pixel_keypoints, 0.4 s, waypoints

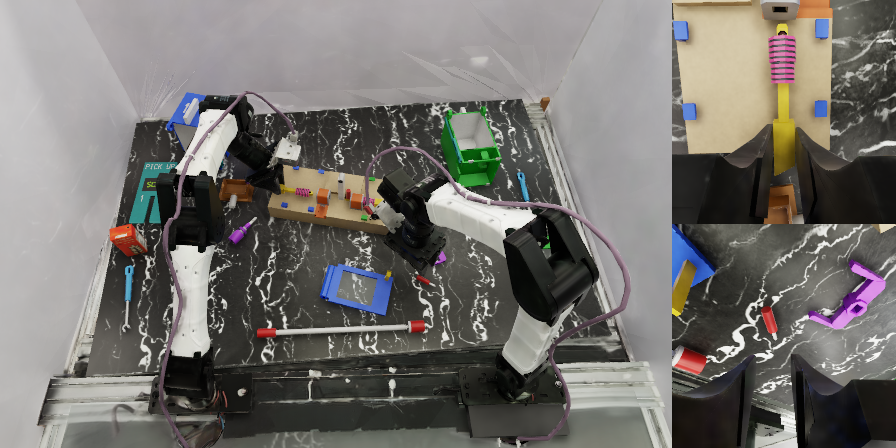R 189 85 992, 4 45 89, 67 -67 31, 29. L -133 -90 1095, 67 50 55, -20 84 -51, 16. Camera 967, -3 -51 -86

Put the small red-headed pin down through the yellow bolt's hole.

R593524513580575507591554507 L405400500443449504445439496
